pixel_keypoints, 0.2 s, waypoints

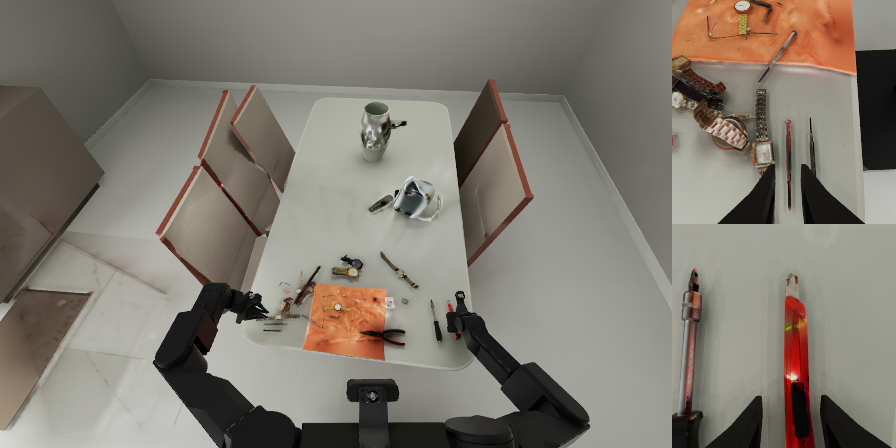R 439 358 1223, 2 19 98, 100 -3 -2, 35. L -257 328 1192, 75 43 49, -3 77 -63, 16. Camera 1200, -3 -64 -77

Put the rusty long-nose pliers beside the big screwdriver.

R630646493609641494627641494 L400619500429644497430626503
